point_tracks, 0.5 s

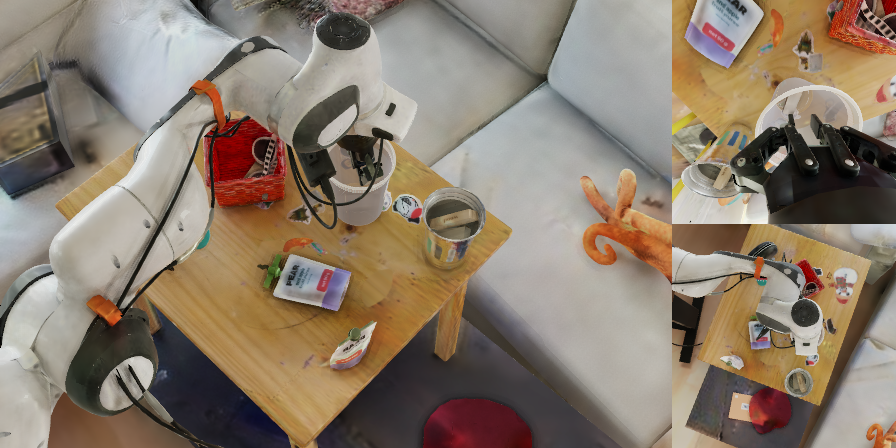R 42 -87 1309, 9 46 89, -37 -81 46, 31. Camera 1180, 0 -51 -86
0: (356.6, 129.1, 1.203)
1: (367.8, 183.1, 1.297)
2: (355.8, 158.2, 1.321)

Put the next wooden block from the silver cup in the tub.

0: (381.1, 117.4, 1.103)
1: (395.5, 168.0, 1.205)
2: (385.0, 138.8, 1.224)
